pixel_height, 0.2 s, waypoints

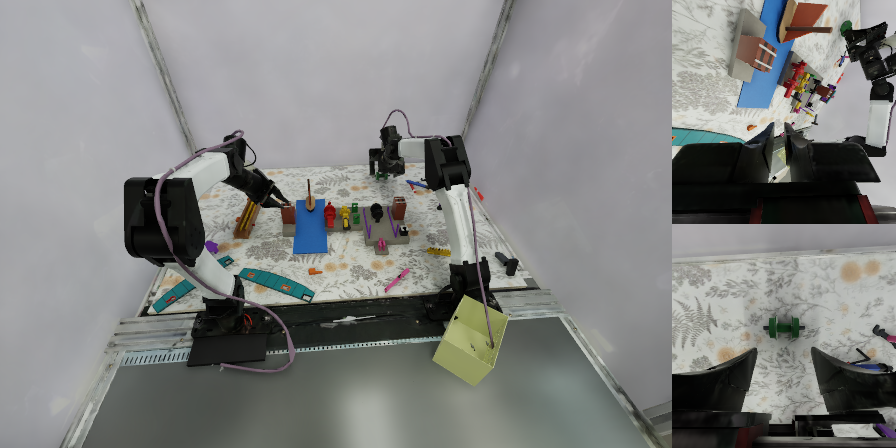R 197 652 996, -3 70 71, 100 0 4, 85. L -163 530 662, 46 75 48, 62 -65 43, 17. Camera 707, 0 69 73, 100 0 0

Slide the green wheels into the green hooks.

R384173056499500499501 L281201177500500500501
